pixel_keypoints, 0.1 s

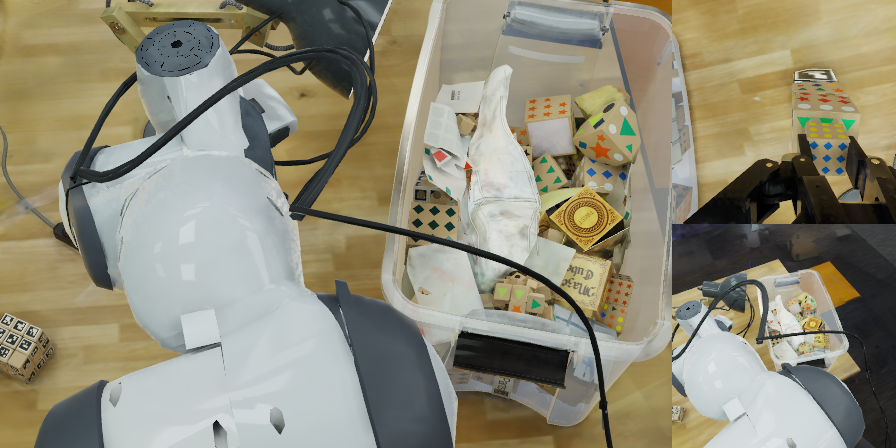R -113 11 1179, 5 46 89, -98 -13 13, 30. Camera 1237, 0 -49 -87

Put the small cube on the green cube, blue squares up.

R383436506407513508390510504
